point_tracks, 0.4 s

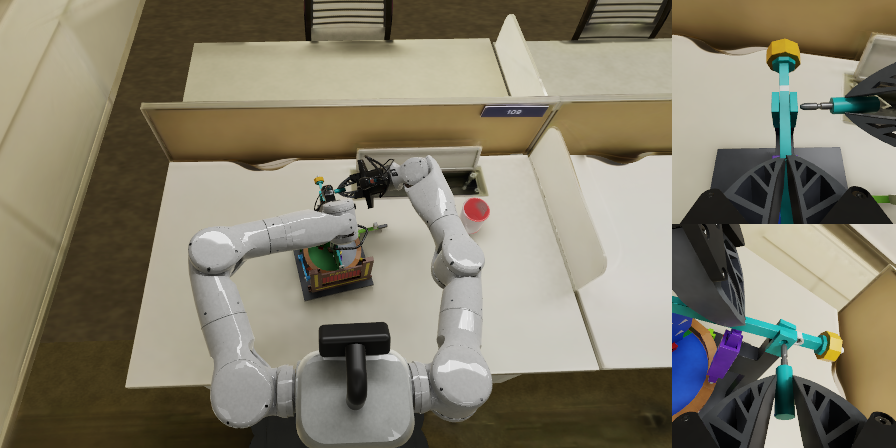R 20 -107 1289, -88 18 45, -22 -97 -4, 13. L -30 -51 1265, -16 -17 97, 97 -21 13, 8. Camera 1272, 1 -48 -87
0: (377.4, 181.3, 1.235)
1: (343.4, 195.2, 1.290)
2: (341.1, 184.9, 1.289)
10: (332.5, 213.2, 1.148)
11: (330.8, 206.5, 1.266)
12: (322.0, 208.3, 1.263)

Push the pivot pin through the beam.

0: (377.4, 181.4, 1.236)
1: (343.1, 193.3, 1.291)
2: (341.6, 187.1, 1.290)
10: (333.7, 217.8, 1.143)
11: (330.8, 211.0, 1.261)
12: (324.5, 212.3, 1.259)
